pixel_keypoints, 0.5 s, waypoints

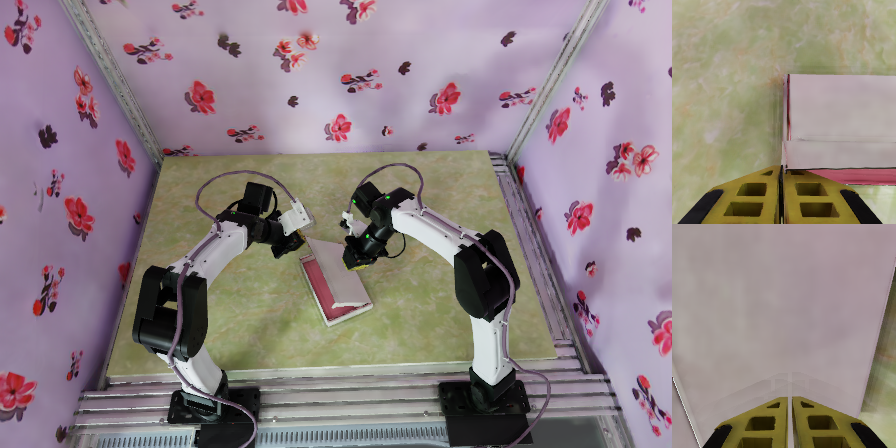R 35 109 983, -47 65 60, 78 -2 62, 0. L -88 39 996, 59 17 79, 41 78 -48, 0. Camera 986, 1 -55 -84

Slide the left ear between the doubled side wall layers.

R539520500511565500517564500 L432513503468532499463516506
